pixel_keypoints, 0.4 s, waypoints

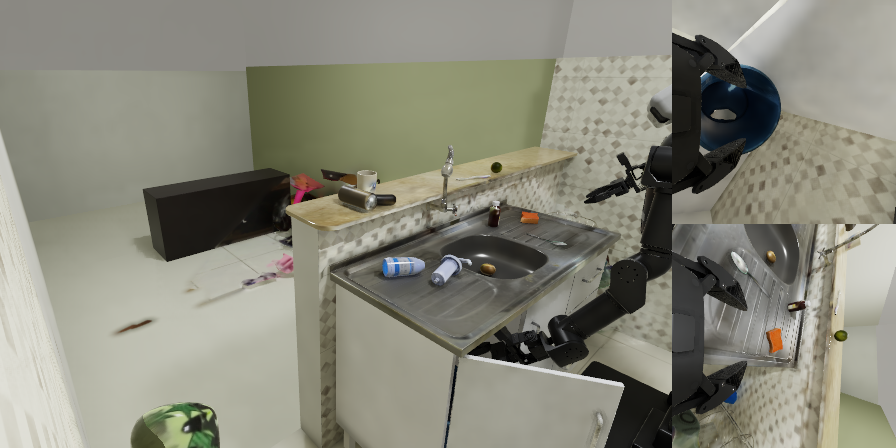R 1086 -104 1718, -67 36 64, 57 -30 76, 92. L 440 494 1339, -73 46 51, 25 -51 82, 92. Camera 1346, 0 -93 -36

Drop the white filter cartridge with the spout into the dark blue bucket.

L701710386660696397661744396
